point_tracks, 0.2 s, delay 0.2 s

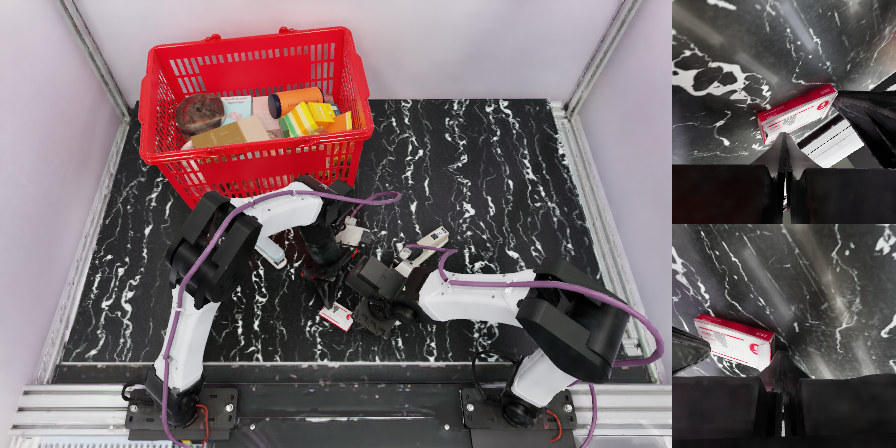R 45 197 979, -24 23 95, 79 61 5, 0. L -10 156 990, 31 79 52, 75 14 -65, 0. Camera 957, -1 -51 -86
0: (377.4, 320.3, 0.866)
1: (354.5, 319.8, 0.978)
2: (362.4, 325.9, 0.979)
10: (310.9, 256.3, 0.927)
11: (334.6, 302.6, 0.983)
12: (327.2, 300.3, 0.996)

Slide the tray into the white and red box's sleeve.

0: (383.6, 322.9, 0.859)
1: (360.0, 321.8, 0.972)
2: (368.1, 328.0, 0.973)
10: (310.9, 256.2, 0.927)
11: (334.6, 302.6, 0.983)
12: (327.2, 300.2, 0.996)
